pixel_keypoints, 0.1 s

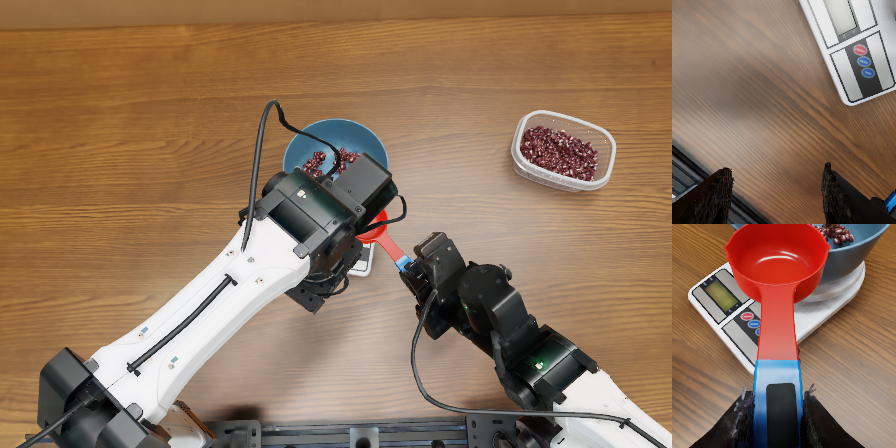R 111 71 812, -51 -38 77, 77 -60 21, 18. L -24 71 741, -1 31 95, 60 -76 25, 45. Camera 913, -1 -33 -94

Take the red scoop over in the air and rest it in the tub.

R649622503593560511607548506 L476552504491555505460617502
